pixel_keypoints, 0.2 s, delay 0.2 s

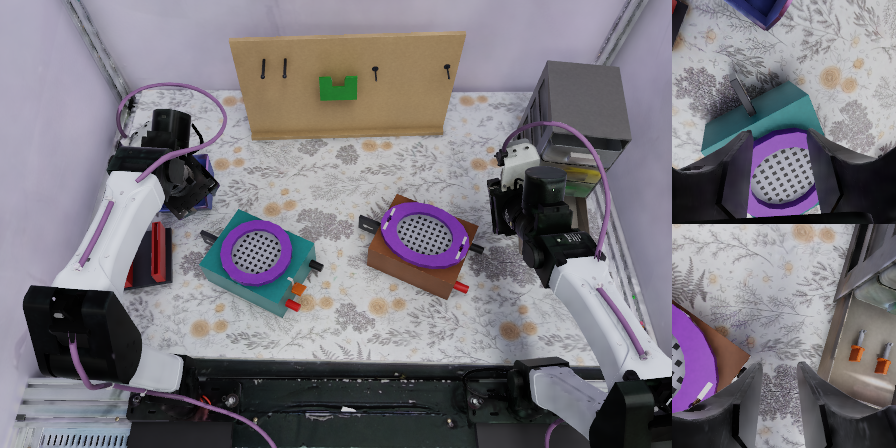R 308 -32 936, -5 -43 90, 97 -23 -5, 27. L -256 -48 942, -13 1 99, 73 -67 10, 42. Camera 972, -2 -50 -87

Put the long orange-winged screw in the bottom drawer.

R627571482592524481620507477 L353439567374471555358504538
